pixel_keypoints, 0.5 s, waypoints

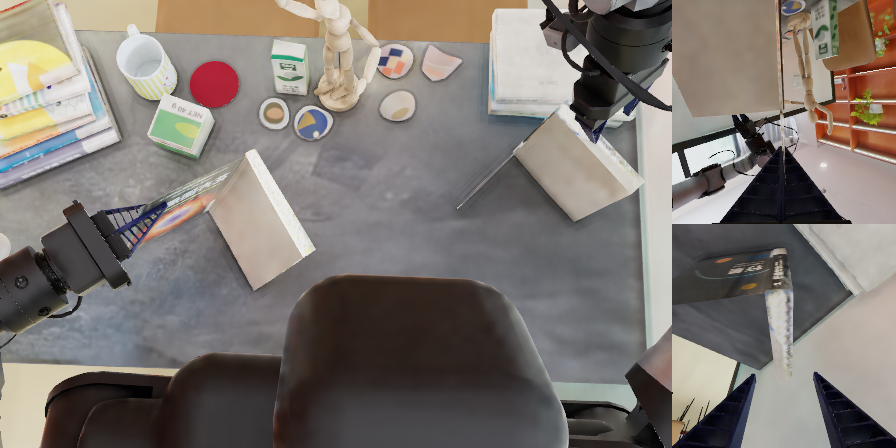R 362 -133 824, 20 38 90, 77 -63 10, 59. L -232 -21 822, 79 -52 33, -56 -83 2, 2. Camera 1059, 0 -17 -99

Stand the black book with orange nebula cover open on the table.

R793267500749379500794322500 L215620536282520512290534512
